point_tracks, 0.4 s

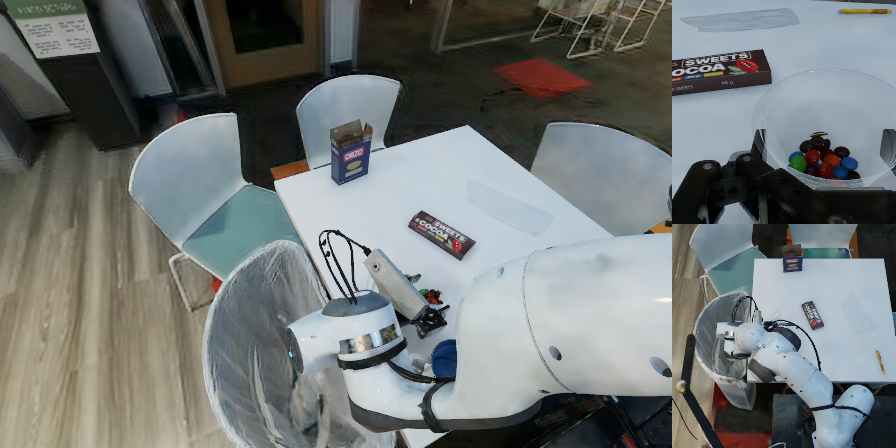R 206 147 696, 79 -14 60, 53 64 -56, 83. Camera 672, 2 -65 -76
0: (394.3, 309.0, 0.623)
1: (416.2, 275.1, 0.724)
2: (450.2, 311.6, 0.667)

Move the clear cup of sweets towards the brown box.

0: (391.1, 311.2, 0.640)
1: (413.6, 278.8, 0.741)
2: (445.3, 315.4, 0.684)
